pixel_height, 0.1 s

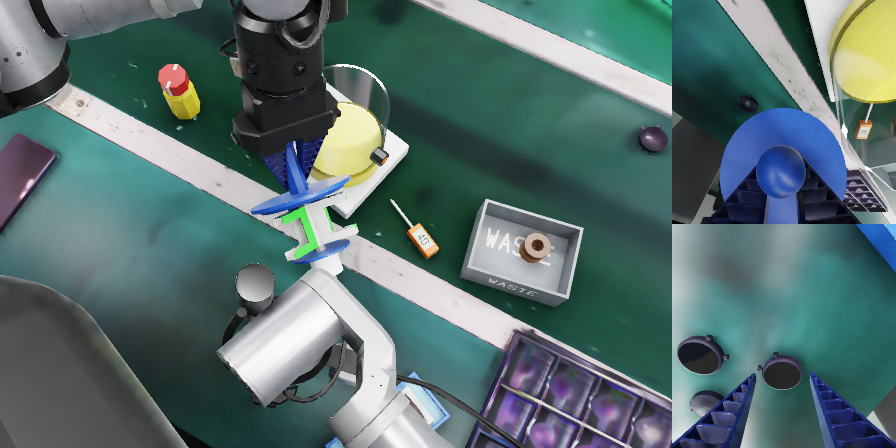R -79 847 92, -7 100 2, -22 0 -98, 55. L -53 719 300, 0 93 -37, 88 18 44, 22. Camera 869, 0 95 32, 100 0 0

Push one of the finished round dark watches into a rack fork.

R277361017500500500478 L293178150500500500478
